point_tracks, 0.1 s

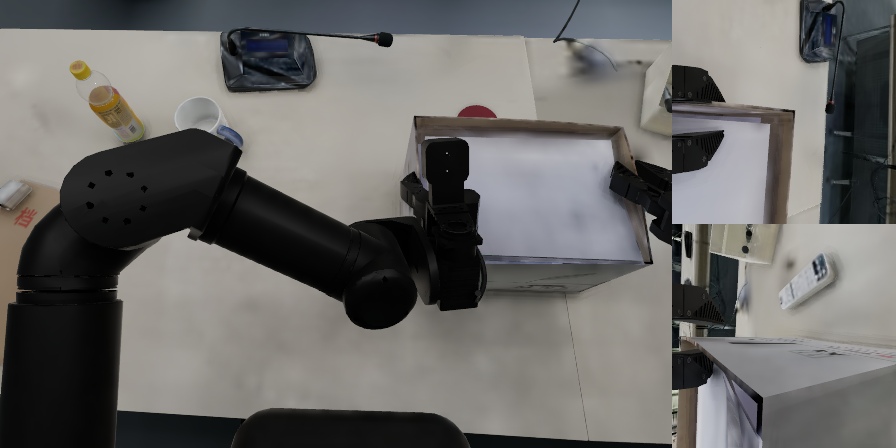R 460 -82 699, -1 -51 86, -100 6 2, 26. L 142 -68 704, 0 -40 92, 100 -6 -2, 27. Camera 848, -3 -34 -94
0: (680.9, 208.3, 0.596)
1: (643.9, 170.7, 0.698)
2: (614.0, 172.5, 0.699)
10: (442.1, 209.1, 0.594)
11: (440.3, 180.3, 0.704)
12: (410.6, 182.1, 0.705)

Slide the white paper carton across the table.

0: (675.1, 208.1, 0.596)
1: (644.6, 170.5, 0.698)
2: (608.5, 171.7, 0.700)
10: (441.1, 207.4, 0.574)
11: (446.2, 177.9, 0.683)
12: (404.0, 179.8, 0.685)
